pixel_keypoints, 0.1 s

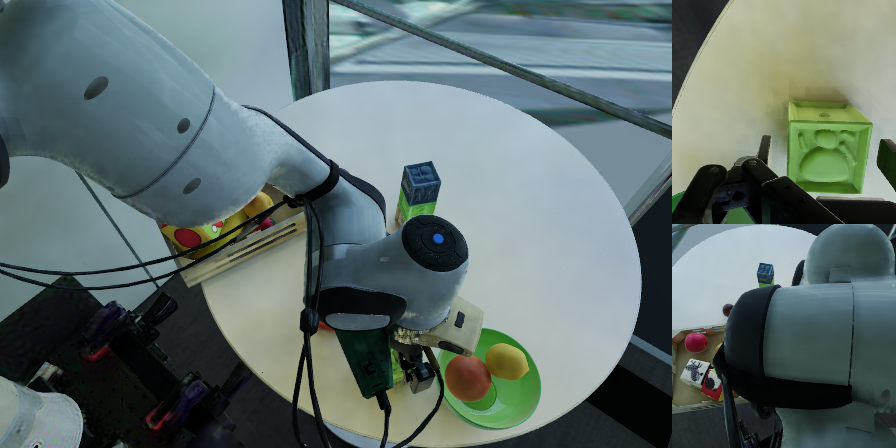R 99 217 725, 0 59 81, -36 -75 55, 78. Camera 758, 0 -59 -81

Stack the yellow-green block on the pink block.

R570658512573742513548663508
